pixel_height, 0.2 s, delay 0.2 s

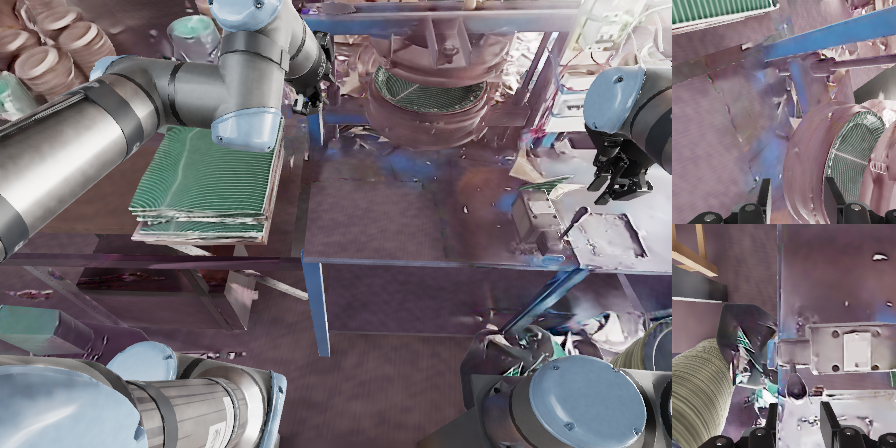R 497 534 457, 0 100 0, 4 0 100, 32. L -28 398 606, 24 76 60, 30 -65 70, 40. Camera 783, -1 81 59, 100 2 0

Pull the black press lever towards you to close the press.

R592203220500500500499 L325090384500500500499
